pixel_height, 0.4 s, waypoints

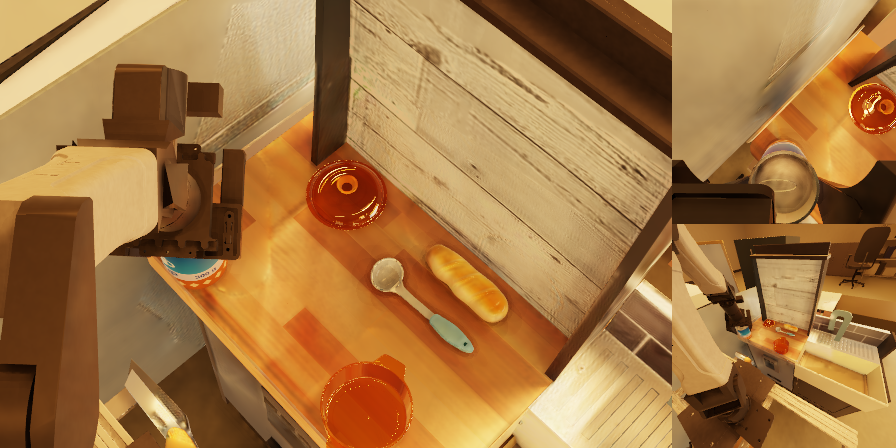R -146 755 377, 2 91 42, 100 0 -4, 74. Camera 806, 0 88 48, 100 0 0

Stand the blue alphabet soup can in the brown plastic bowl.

R188234061504501500500
